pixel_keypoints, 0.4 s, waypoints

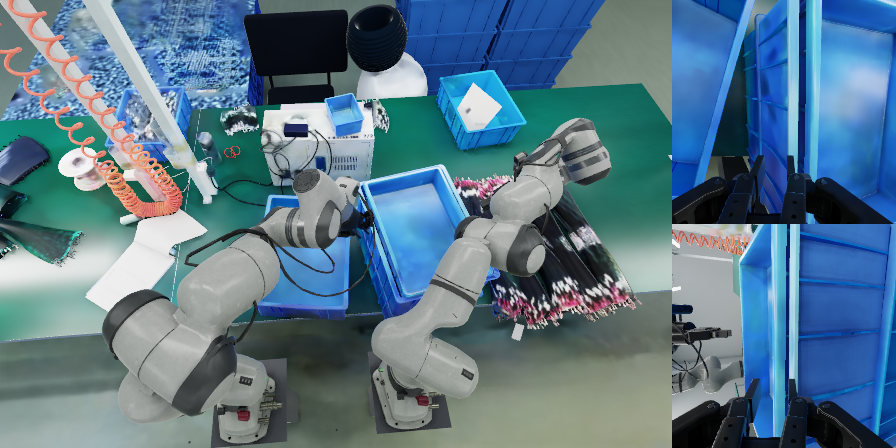R 482 -63 1145, -87 41 27, 42 34 84, 30. L 81 25 1085, 43 34 83, 86 -42 -28, 25. Camera 1347, -1 -49 -87

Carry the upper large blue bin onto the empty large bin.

R684454521646472516648482523 L519494523542509520526520522
